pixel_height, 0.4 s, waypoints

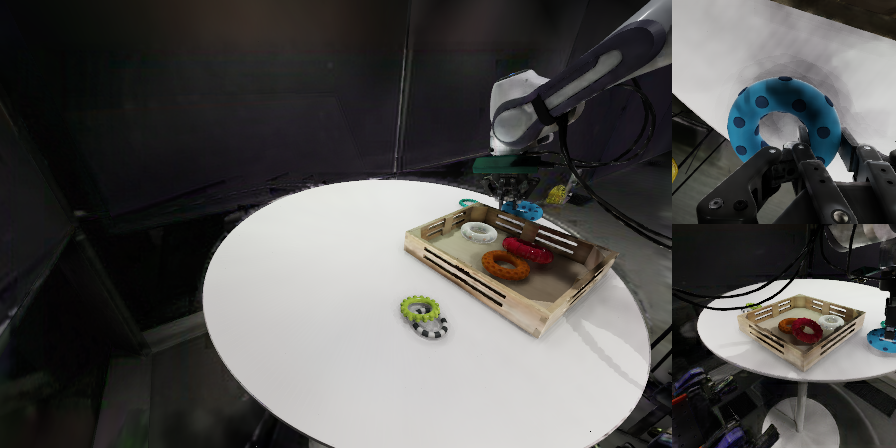R 485 348 685, 22 97 -2, -72 18 67, 30. Camera 379, -2 49 87, 100 4 0

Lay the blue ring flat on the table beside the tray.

R503209017501500499470
